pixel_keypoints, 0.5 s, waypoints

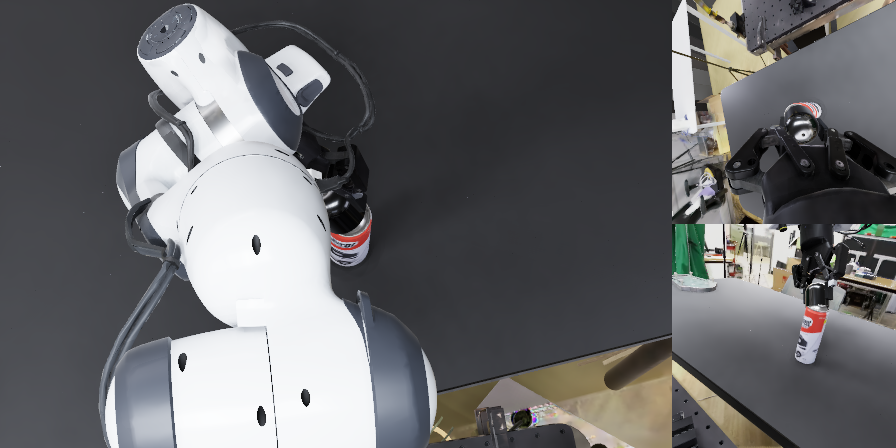R 1 -22 1458, 47 46 75, -87 12 47, 56. Camera 1558, 0 -26 -96

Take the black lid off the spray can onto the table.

R447393496512469504488475490
